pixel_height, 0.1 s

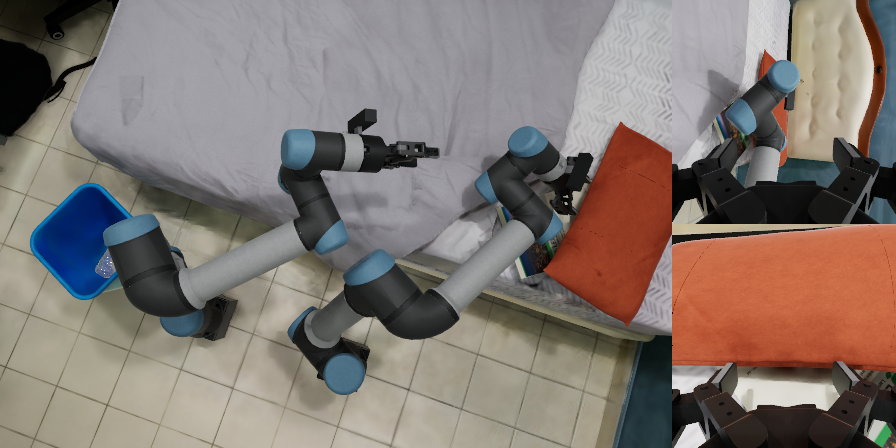R 643 1253 265, 72 61 -33, -42 0 -91, 85. L 187 990 293, 94 35 4, 35 -94 -5, 85. Camera 1804, 0 99 15, 100 0 0

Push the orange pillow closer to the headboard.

R587202542500500500501 L425158814500500500501
